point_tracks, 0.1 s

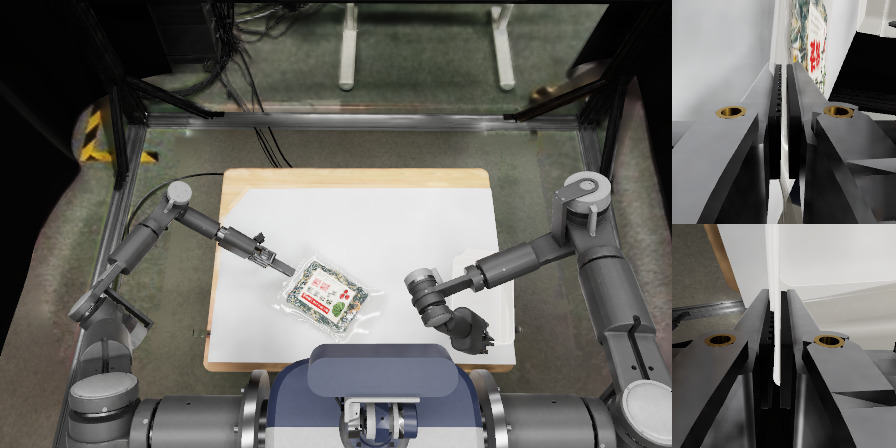R 362 280 1245, 52 32 79, 12 -95 30, 2. L -126 124 1377, 84 49 23, 38 -23 -90, 2. Camera 1350, -1 -42 -91
0: (472.4, 334.0, 1.150)
1: (488.2, 346.6, 1.242)
2: (488.5, 337.1, 1.249)
10: (248.2, 249.1, 1.350)
11: (289.6, 270.3, 1.367)
12: (287.0, 271.6, 1.387)

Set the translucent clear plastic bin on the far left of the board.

0: (472.3, 332.6, 1.141)
1: (488.1, 344.7, 1.233)
2: (488.3, 336.1, 1.239)
10: (248.2, 249.1, 1.350)
11: (289.5, 270.4, 1.368)
12: (287.2, 271.5, 1.386)
